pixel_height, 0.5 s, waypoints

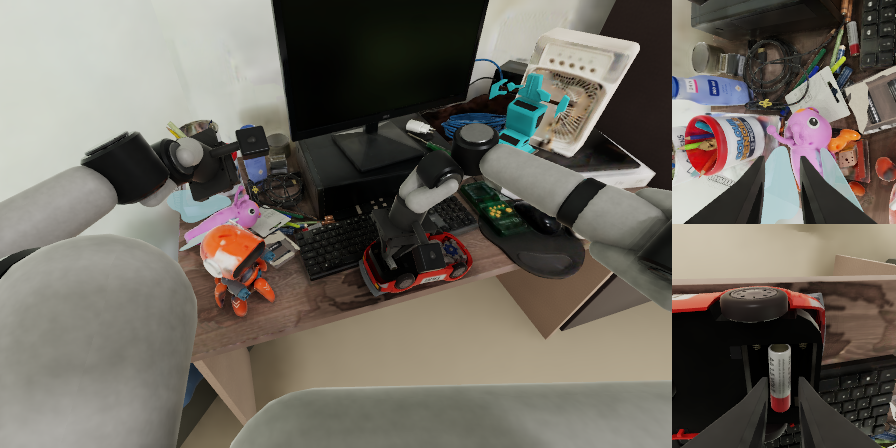R 98 500 408, -18 98 -3, -94 -18 -30, 19. L -193 366 483, 19 75 64, 31 57 -76, 22. Base. Camera 586, -1 71 70, 100 1 0

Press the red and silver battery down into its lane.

R389252084500500500483 L232177219501499501499 B500500500
